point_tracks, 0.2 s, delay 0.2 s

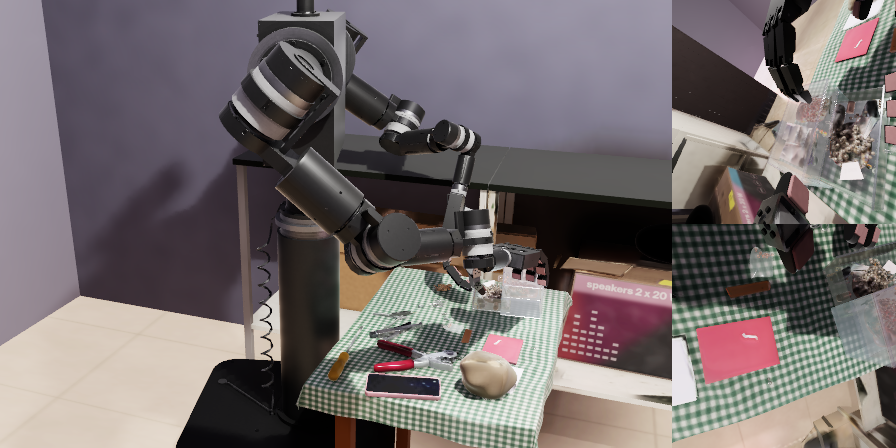R 420 179 1946, -38 19 91, 86 42 27, 117, tips -36 84 168, 69 210 226, 70 237 201, 63 256 169. L 443 63 2156, 40 65 64, 1 -70 71, 117, tips -34 -91 164, 51 -213 208, 52 -244 186, 47 -262 153. Base. Camera 945, 0 -94 -34
0: (522.2, 286.6, 1.838)
1: (473.6, 281.2, 1.928)
2: (515.2, 301.7, 1.965)
3: (-0.036, 0.084, 0.168)
4: (0.069, 0.210, 0.226)
5: (0.070, 0.237, 0.201)
6: (0.063, 0.256, 0.169)
10: (475.3, 218.5, 2.079)
11: (483.7, 228.9, 2.204)
12: (490.2, 262.7, 2.107)
13: (-0.034, -0.091, 0.164)
14: (0.051, -0.213, 0.208)
15: (0.052, -0.244, 0.186)
16: (0.047, -0.262, 0.153)
base: (0.000, 0.000, 0.000)

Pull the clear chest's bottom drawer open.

0: (522.2, 286.4, 1.838)
1: (473.6, 281.1, 1.928)
2: (515.2, 301.5, 1.965)
3: (-0.035, 0.085, 0.168)
10: (471.6, 218.3, 2.081)
11: (480.2, 228.7, 2.207)
12: (486.5, 262.4, 2.109)
14: (0.050, -0.213, 0.208)
15: (0.052, -0.245, 0.186)
base: (0.000, 0.000, 0.001)
